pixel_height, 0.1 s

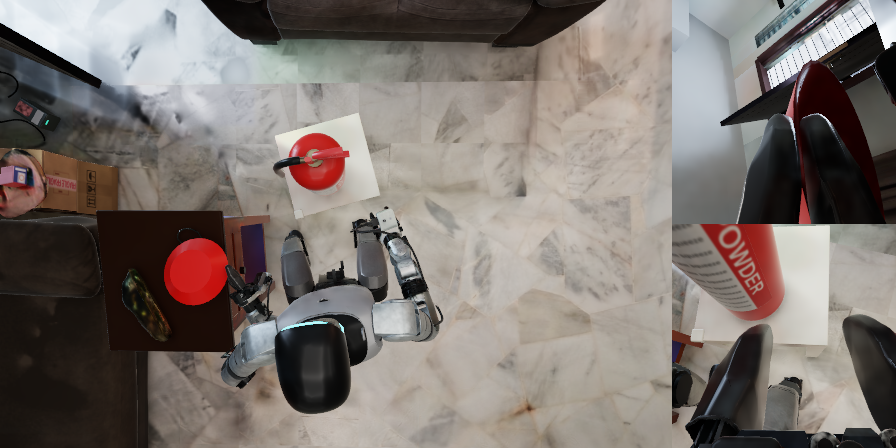R 100 1102 -2, -24 69 68, 94 0 34, 39. L -316 974 -153, -50 -18 85, -62 75 -21, 6. Camera 1800, -3 100 -3, 100 3 0

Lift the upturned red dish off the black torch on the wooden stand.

R380212698500500500501 L228274826501495500494
